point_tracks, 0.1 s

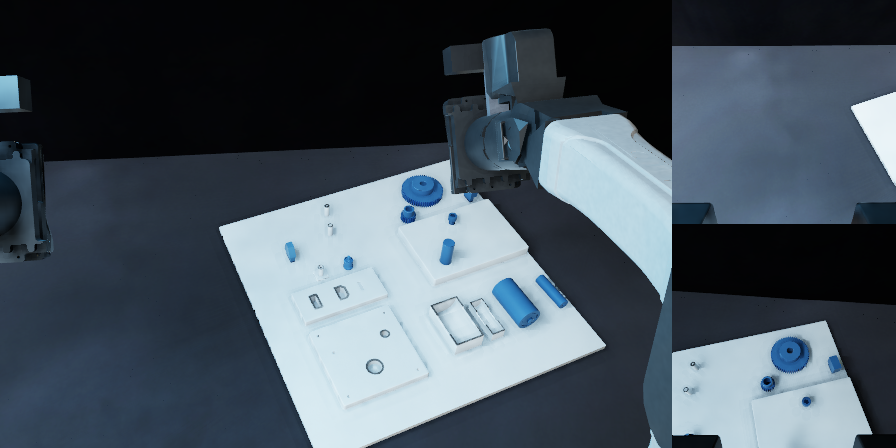R 153 -47 794, -15 -7 99, 98 -12 14, 23. L -290 21 646, -5 -6 100, 100 -5 5, 23. Camera 709, 1 -69 -72
0: (505.6, 185.4, 0.676)
1: (448.0, 185.9, 0.791)
2: (482.8, 181.9, 0.797)
10: (-27.1, 261.0, 0.526)
11: (56.3, 245.0, 0.647)
12: (10.6, 247.3, 0.645)

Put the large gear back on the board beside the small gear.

0: (548.3, 204.2, 0.608)
1: (481.1, 203.7, 0.725)
2: (520.7, 199.8, 0.729)
